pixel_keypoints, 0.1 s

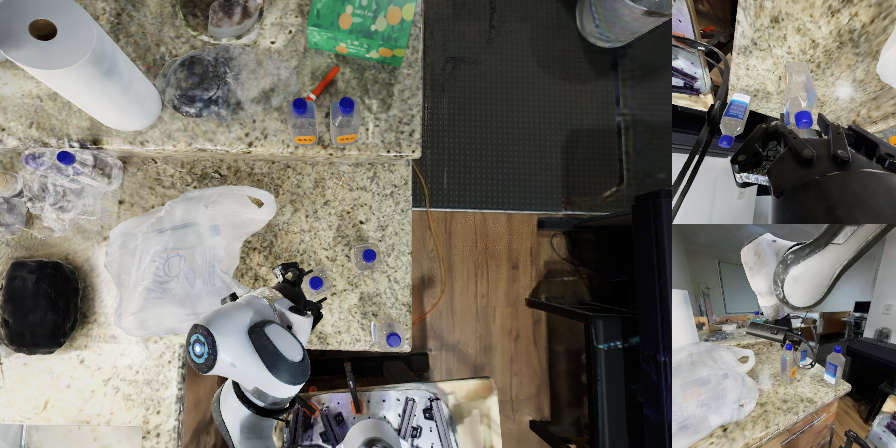R -46 133 908, 43 -11 90, -44 -89 10, 61. Camera 1091, 2 -11 -99

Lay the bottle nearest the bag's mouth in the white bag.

R450611507484601508477576504
